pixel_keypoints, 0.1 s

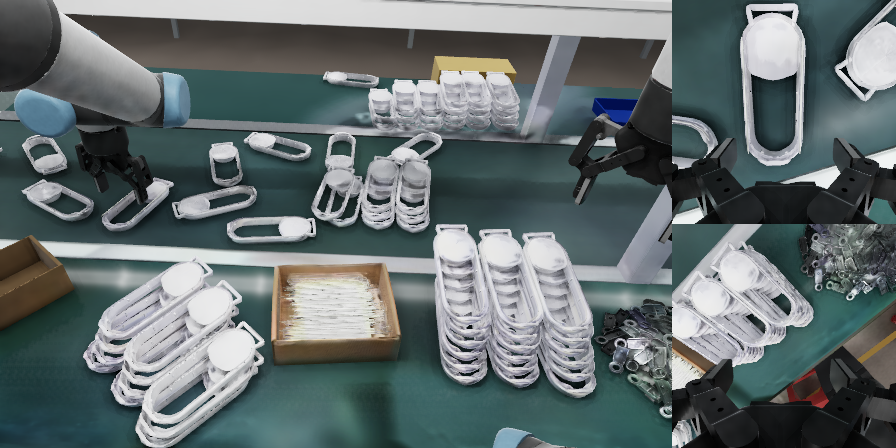R 325 -10 535, -5 77 64, 72 47 -51, 85. L -414 -59 915, -4 76 65, 93 27 -25, 85. Camera 632, 3 -76 -65

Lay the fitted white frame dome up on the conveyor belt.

R837344500 L271372497308463498267444497
